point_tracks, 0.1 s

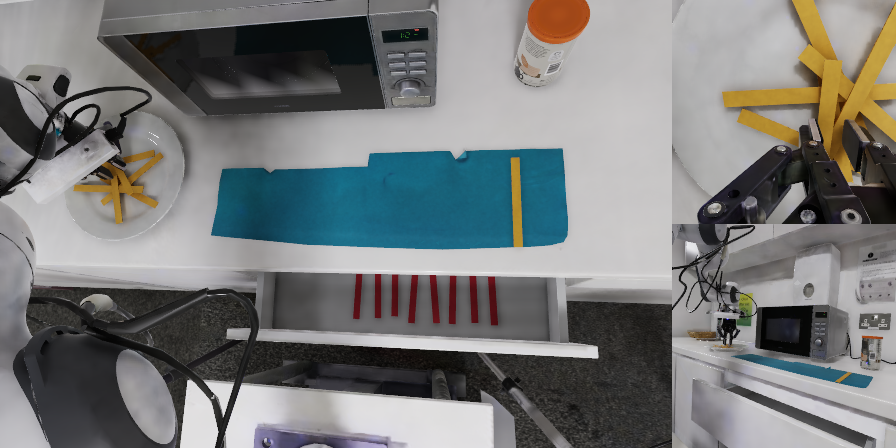R -397 -99 811, 17 24 96, -81 58 0, 24. Camera 714, -20 -21 -96
0: (62.2, 140.6, 0.696)
1: (122.4, 161.2, 0.811)
2: (102.3, 175.6, 0.811)

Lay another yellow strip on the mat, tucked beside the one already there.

0: (60.4, 139.4, 0.699)
1: (122.2, 158.8, 0.813)
2: (102.7, 173.1, 0.814)
